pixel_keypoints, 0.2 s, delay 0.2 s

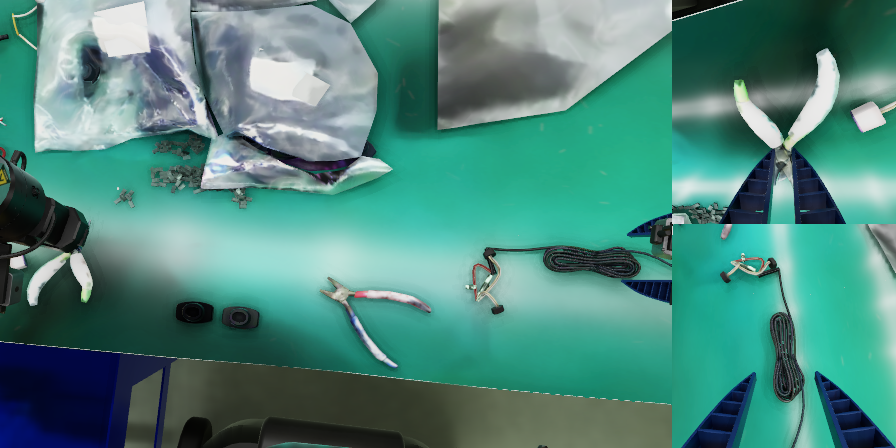R 392 46 962, -51 6 86, 18 -97 17, 59. L -366 25 1021, 12 29 95, -97 -18 18, 15. Camera 1040, 0 -17 -98

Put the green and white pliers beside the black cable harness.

R874549500795599500802507500 L196491511223525512259536508
